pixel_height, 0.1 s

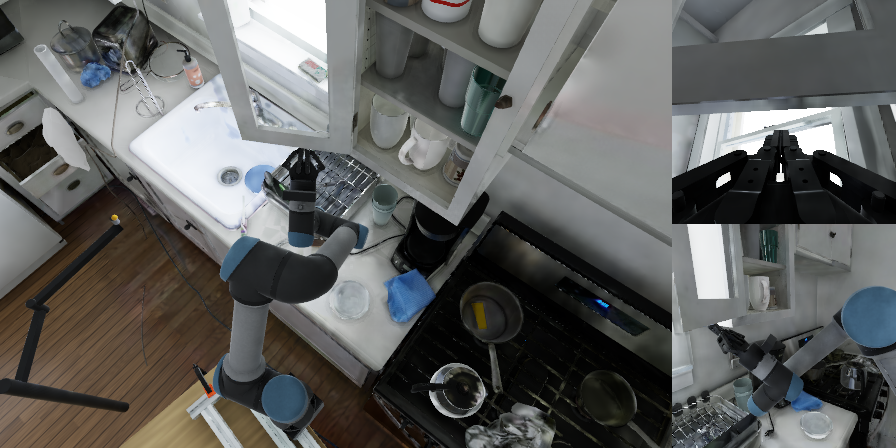R -87 968 757, 6 -65 75, 100 0 -8, 1. Camera 1457, 0 89 46, 100 0 0

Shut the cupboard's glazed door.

R305133519502500500499
